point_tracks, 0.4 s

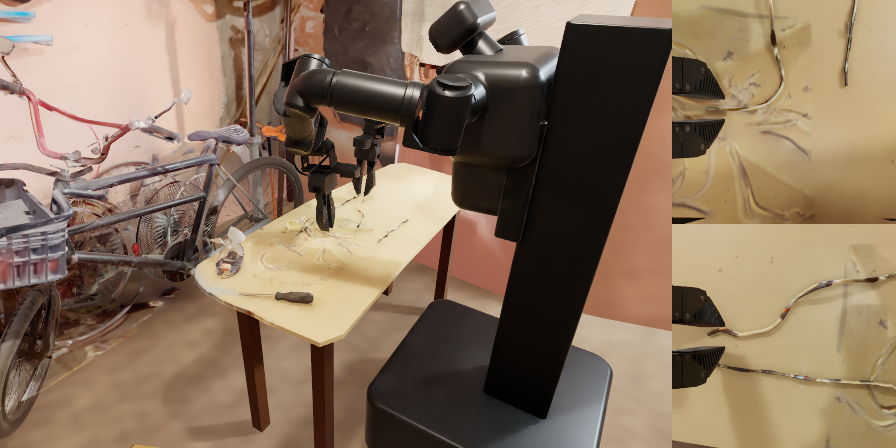R 94 -115 1661, -11 93 36, -89 -25 37, 21. L -28 4 1436, 7 88 47, -44 45 -77, 21. Camera 765, 0 -86 -50
0: (367.1, 158.6, 1.617)
1: (367.9, 192.9, 1.653)
2: (357.3, 190.3, 1.668)
10: (323.5, 189.6, 1.379)
11: (323.8, 228.4, 1.420)
12: (329.9, 222.3, 1.451)

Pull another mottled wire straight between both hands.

0: (367.1, 160.5, 1.617)
1: (368.0, 194.8, 1.653)
2: (357.2, 192.1, 1.669)
10: (323.9, 190.8, 1.383)
11: (324.0, 229.5, 1.423)
12: (330.3, 223.4, 1.455)
